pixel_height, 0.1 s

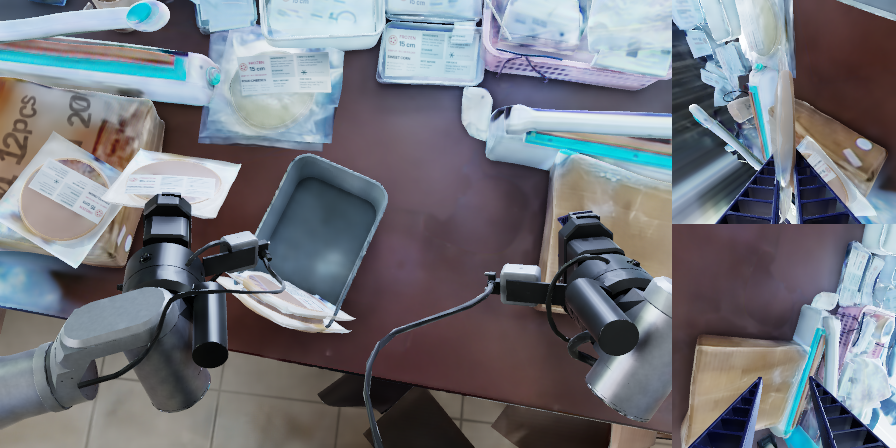R 289 893 206, -6 85 52, -10 -53 84, 48. L -220 911 260, -11 68 73, -12 72 -69, 14. Camera 1095, 0 97 25, 100 0 0

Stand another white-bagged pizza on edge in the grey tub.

R562239202500500500501 L206200198485512497486
